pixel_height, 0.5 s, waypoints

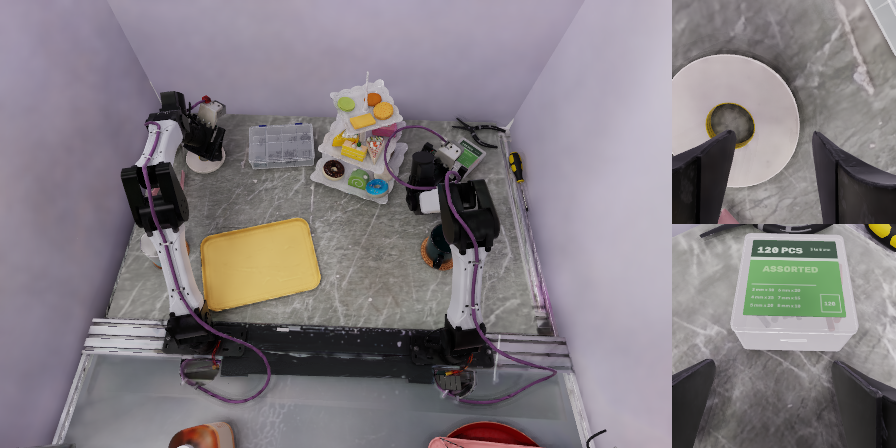R 349 939 685, 67 22 71, 72 0 -69, 89. L -366 919 723, 29 82 49, 86 0 -50, 57. Camera 972, 1 89 46, 100 -1 0

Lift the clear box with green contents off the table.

R447170022498506501501 L212152053
